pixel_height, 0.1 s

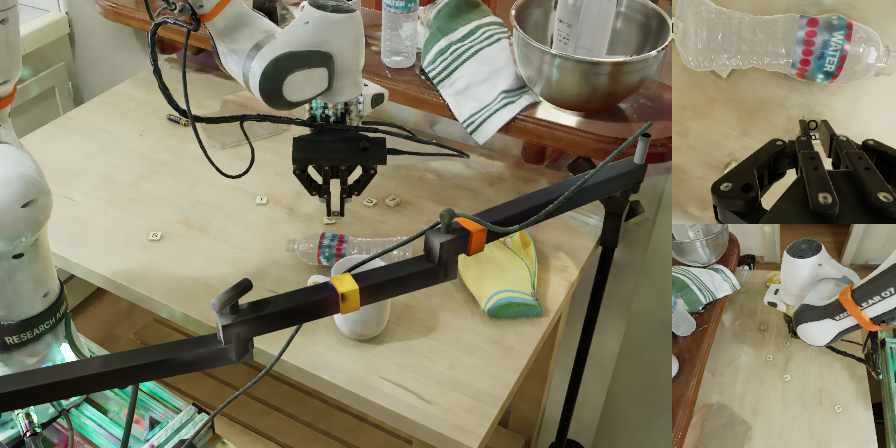R -3 760 1057, 1 100 2, -100 1 2, 17. Camera 811, 0 60 80, 100 0 0

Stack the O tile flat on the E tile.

R355191066498524502483
